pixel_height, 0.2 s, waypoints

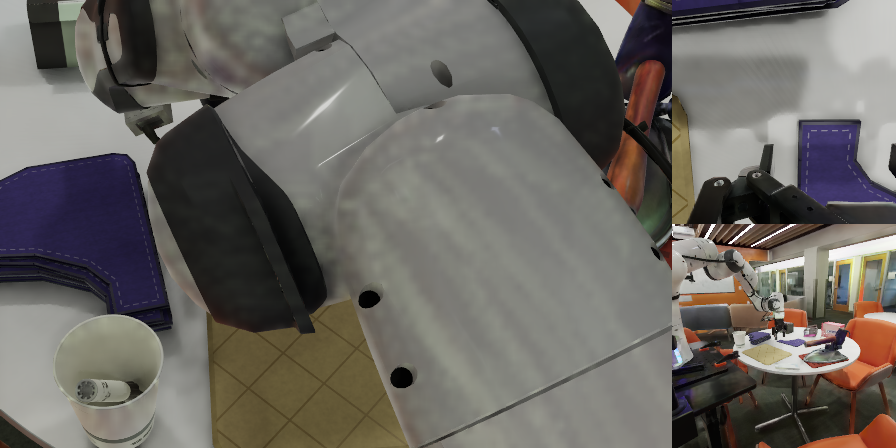R -40 846 724, 3 100 2, -19 -2 98, 87. Camera 871, 6 79 61, 100 -8 0

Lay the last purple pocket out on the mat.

R232170011497501503501
